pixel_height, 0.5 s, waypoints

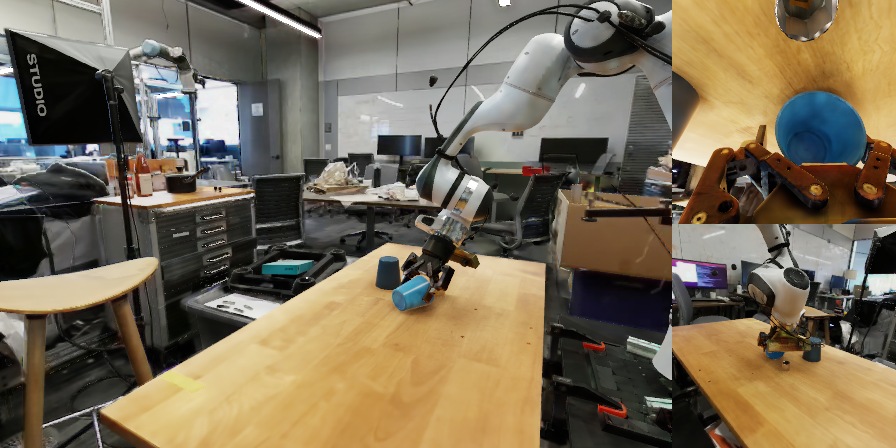R 197 372 887, -51 81 -29, 49 0 -87, 87. Camera 400, 0 20 98, 100 0 0

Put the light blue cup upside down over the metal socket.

R413294036538500431501
